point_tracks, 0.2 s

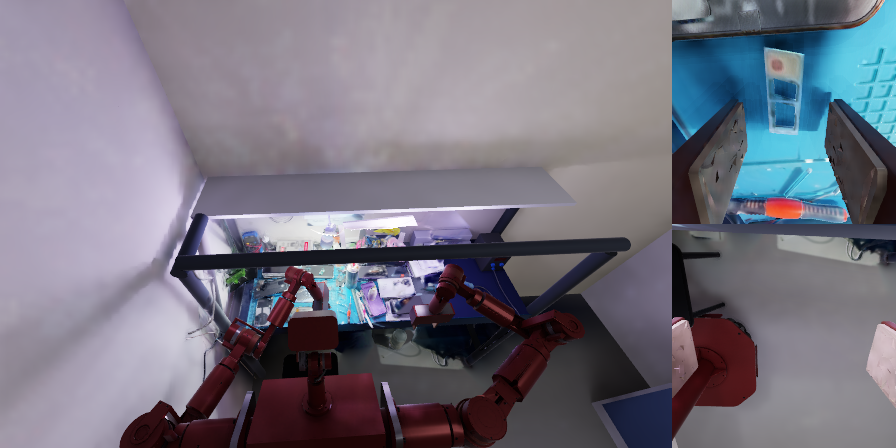R 349 399 1048, 0 67 74, 100 -6 5, 74. L -37 400 1216, 26 66 71, 4 -74 68, 33. Camera 1186, 0 -68 -73
0: (432.4, 312.1, 0.959)
1: (412.6, 325.8, 1.046)
2: (435.9, 323.9, 1.050)
10: (320.2, 299.2, 1.131)
11: (328.4, 305.7, 1.234)
12: (327.7, 316.8, 1.198)

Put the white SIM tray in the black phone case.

0: (432.5, 312.1, 0.959)
1: (412.6, 325.8, 1.046)
2: (435.9, 323.9, 1.051)
10: (320.2, 299.9, 1.137)
11: (328.4, 307.0, 1.237)
12: (327.7, 316.9, 1.205)
